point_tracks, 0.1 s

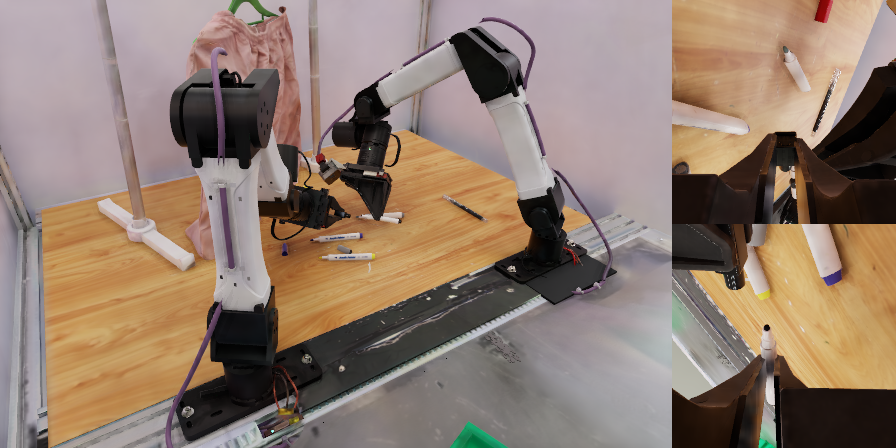R 80 -21 930, -24 96 -14, 30 21 93, 8. L -2 -23 935, 38 4 93, 22 -97 -5, 12. Camera 532, 0 -85 -52
0: (387.6, 159.3, 0.947)
1: (373.3, 212.1, 0.917)
2: (376.2, 215.3, 0.943)
10: (310.3, 209.1, 0.824)
11: (336.7, 205.4, 0.935)
12: (333.3, 220.6, 0.936)

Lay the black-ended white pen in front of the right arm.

0: (383.4, 155.0, 0.949)
1: (367.7, 206.2, 0.914)
2: (369.5, 209.3, 0.932)
10: (314.6, 205.4, 0.824)
11: (336.9, 201.0, 0.936)
12: (335.4, 210.4, 0.938)
